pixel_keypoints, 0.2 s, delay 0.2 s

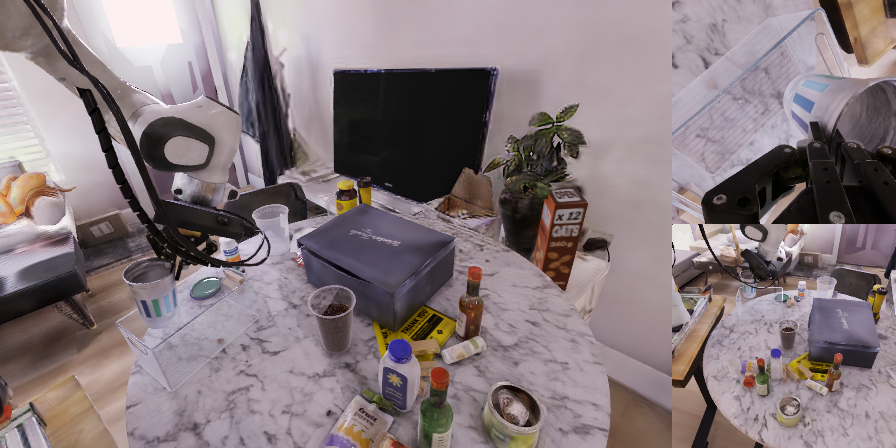R -326 99 663, -38 88 29, -87 -23 -44, 9. Camera 579, -9 -88 -47

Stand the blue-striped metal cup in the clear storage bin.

R358545549355619550340618551
